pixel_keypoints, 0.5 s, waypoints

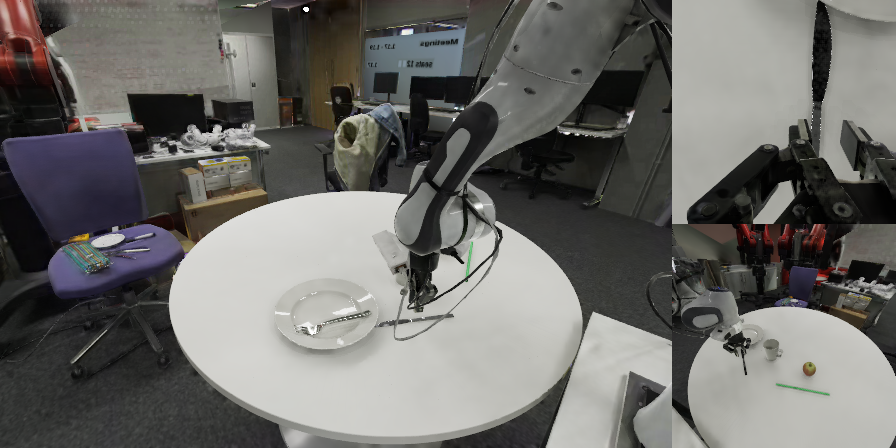R 190 189 778, -1 90 44, -17 -44 88, 31. Camera 567, -1 -90 -44

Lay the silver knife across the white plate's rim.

R584581533584653527575629534
